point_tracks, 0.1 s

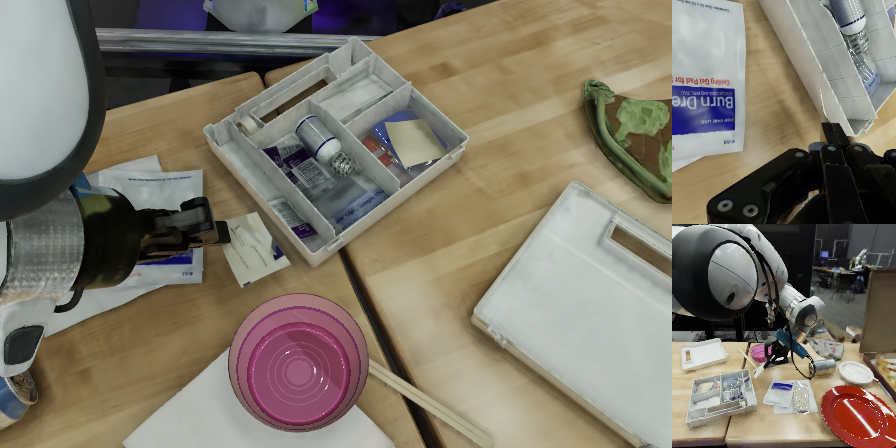R -111 9 516, 49 -1 87, 83 -29 -47, 3. Camera 554, 2 -45 -89
0: (104.0, 237.9, 0.411)
1: (206.2, 237.4, 0.521)
2: (224.2, 230.5, 0.510)

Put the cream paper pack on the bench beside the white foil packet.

0: (94.2, 270.0, 0.428)
1: (197.8, 262.5, 0.536)
2: (213.0, 256.3, 0.526)
